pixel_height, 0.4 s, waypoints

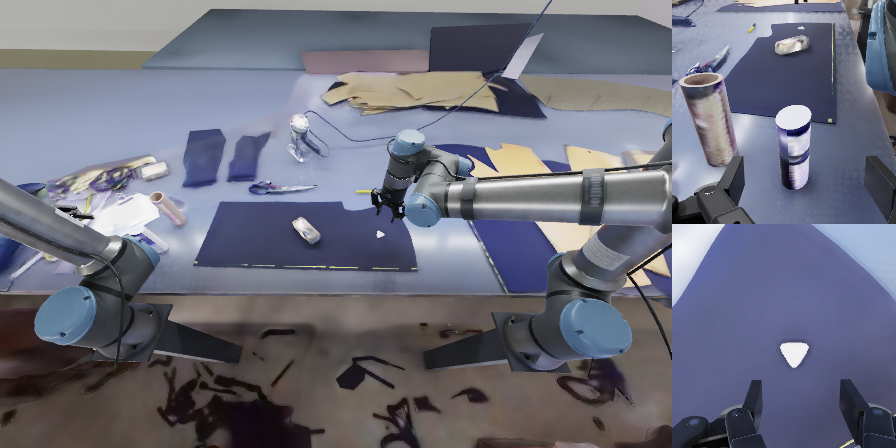R 185 649 487, 0 100 -1, 80 -1 -60, 54. L -786 598 397, 91 38 14, 15 0 -99, 80. Camera 770, 1 82 57, 100 -1 0

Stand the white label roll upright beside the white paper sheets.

done
